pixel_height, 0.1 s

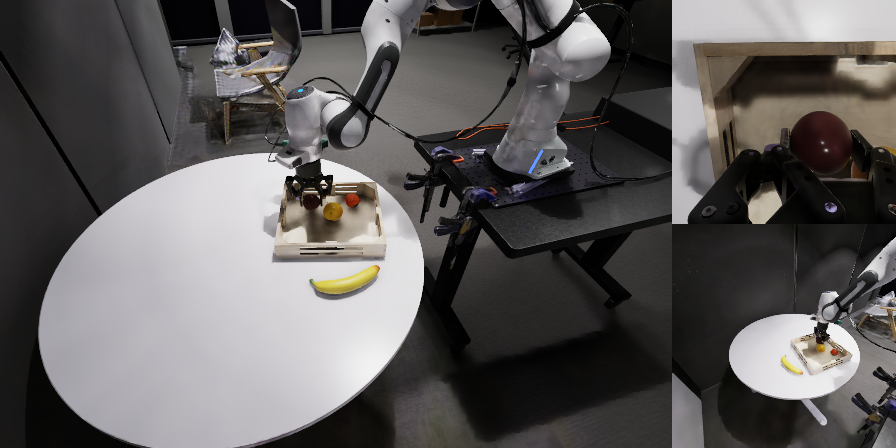R -76 664 810, 3 100 -1, 100 -3 0, 54. Camera 701, 0 68 73, 100 0 0

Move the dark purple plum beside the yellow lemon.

R308205027502496503460
